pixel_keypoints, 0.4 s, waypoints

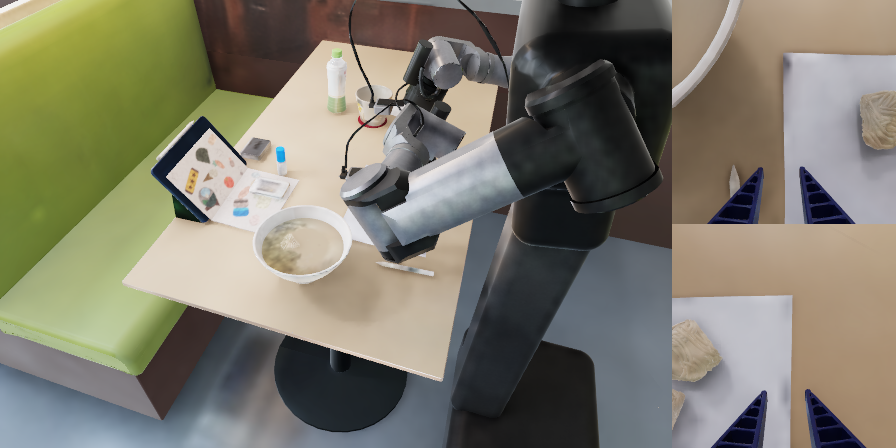R 164 -190 1283, -33 61 72, 28 -67 69, 31. L 94 10 1078, -30 62 73, 28 -67 69, 30. Camera 818, 0 -72 -69

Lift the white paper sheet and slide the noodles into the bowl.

R580344500559402503562389498 L558451509539489510533515506
